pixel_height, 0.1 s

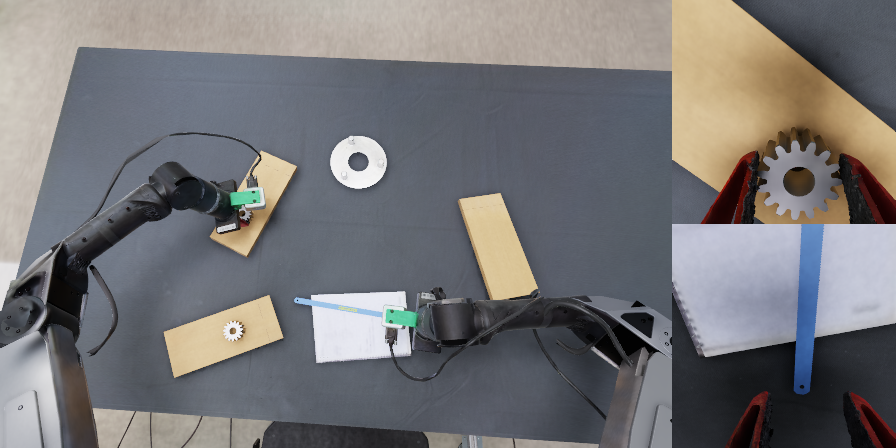R 168 815 -12, -4 100 1, 14 0 99, 39. L -224 833 227, 25 97 4, 17 0 -99, 42. Camera 872, -1 97 24, 100 1 0

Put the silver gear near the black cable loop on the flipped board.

R422322057500500500505 L243214039500500500458
